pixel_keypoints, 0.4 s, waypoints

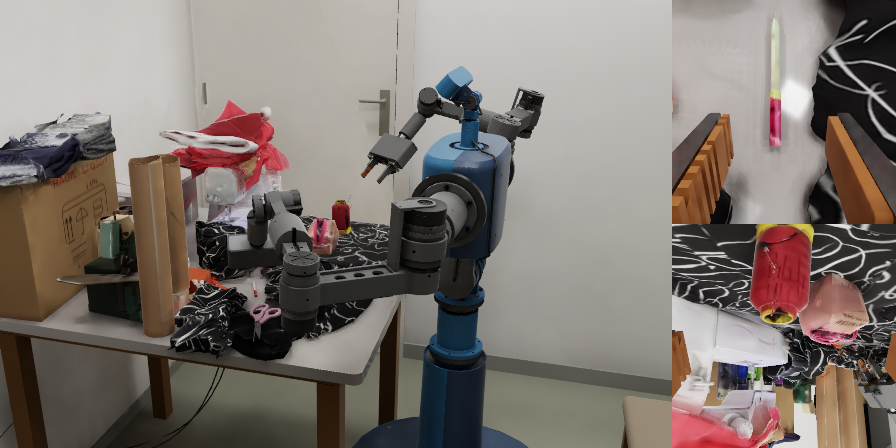R 115 -150 2296, -61 76 -21, 60 28 -75, 68. L -198 121 1823, -10 54 84, 99 -6 16, 32. Camera 812, 0 -94 -34

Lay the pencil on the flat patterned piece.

L420552522426586521411588522
